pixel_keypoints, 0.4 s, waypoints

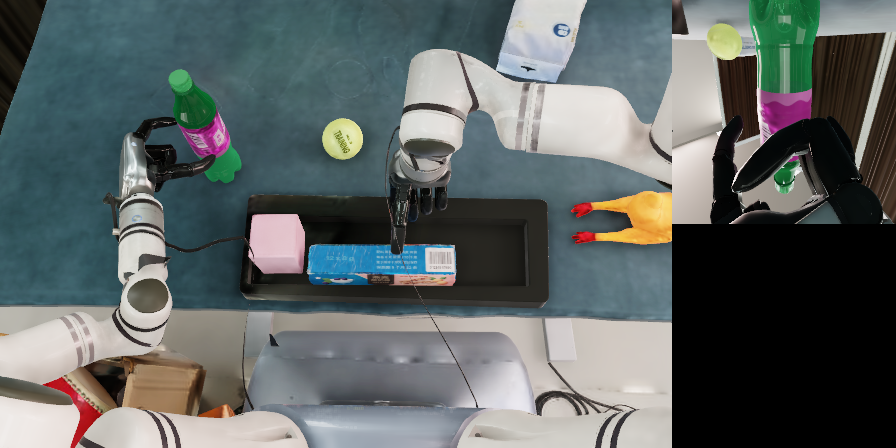R 85 18 803, -39 84 37, 10 -36 93, 69, tips -20 82 131, -31 140 143, -31 76 88, -43 83 71, -60 84 59. L -222 -126 884, 73 -64 25, -68 -63 37, 88, tips 30 73 134, 47 150 141, 41 79 87, 54 83 72, 65 80 56. Camera 835, -9 -43 -90

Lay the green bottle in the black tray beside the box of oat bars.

R661374494614504493609466499t500500500i500500500 L302440506343337507387400505t500500500i500500500
